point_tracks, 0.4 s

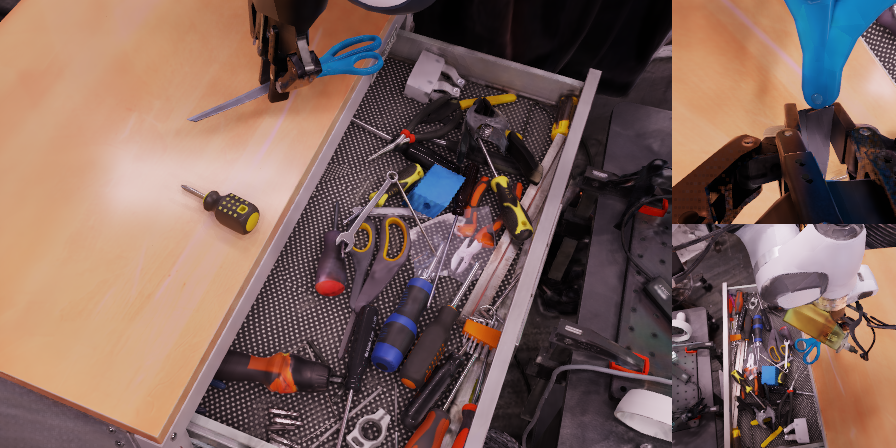R -66 -150 866, -18 56 81, 42 79 -45, 20. Camera 713, 0 -56 -83
0: (289.1, -5.5, 0.769)
1: (266.5, 69.7, 0.875)
2: (281.0, 96.6, 0.857)

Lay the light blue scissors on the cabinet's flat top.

0: (252.4, -34.2, 0.806)
1: (235.0, 45.7, 0.908)
2: (242.1, 58.8, 0.900)
